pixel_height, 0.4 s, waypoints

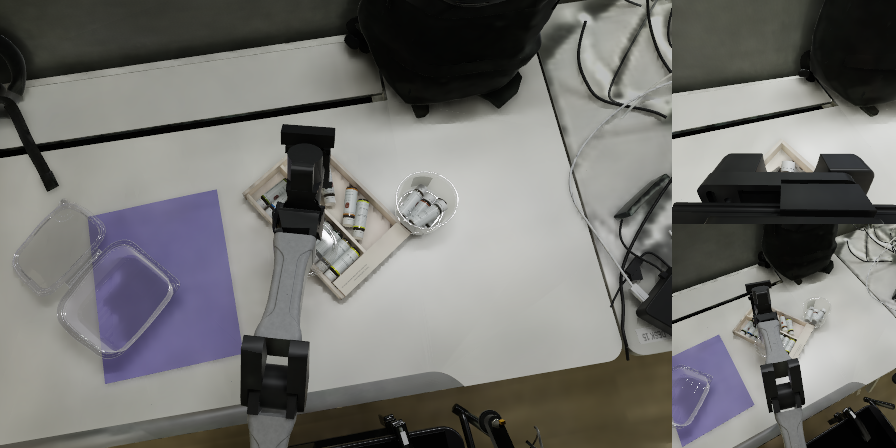R -47 1060 434, 6 53 84, 100 0 -8, 20. Camera 1089, 0 96 28, 100 0 0

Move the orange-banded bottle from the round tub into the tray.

R312159027503498499511
